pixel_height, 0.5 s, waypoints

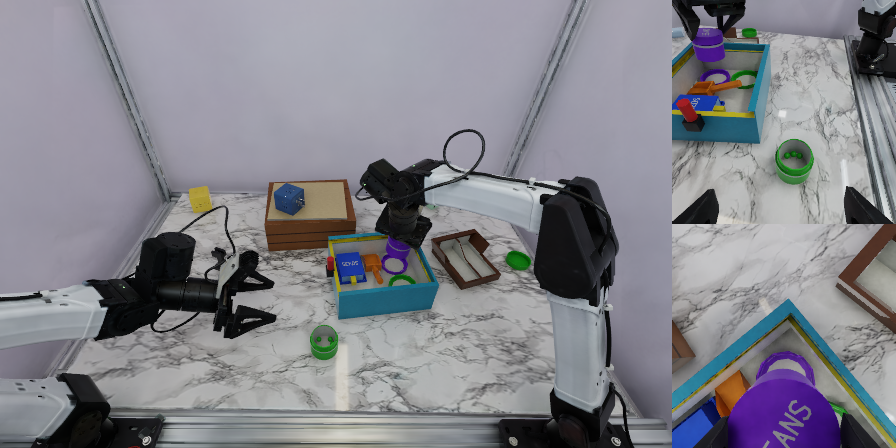R 167 518 573, 18 86 47, 85 10 -51, 61. L -119 496 366, 92 35 17, 19 -3 -98, 77. Camera 658, 1 64 76, 100 -1 0

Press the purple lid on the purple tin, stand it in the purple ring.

R403233144506503500488 L268301161
